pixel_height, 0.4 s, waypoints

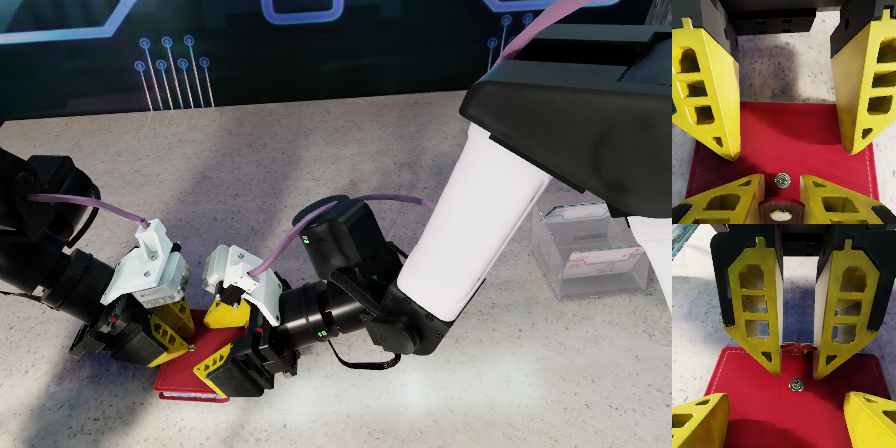R -145 467 349, -93 37 -2, -2 0 100, 60. L -178 461 356, 70 71 -2, -4 1 -100, 21. Camera 495, -2 66 75, 100 4 0

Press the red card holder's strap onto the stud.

R213353019498501496501 L178342034497500501523
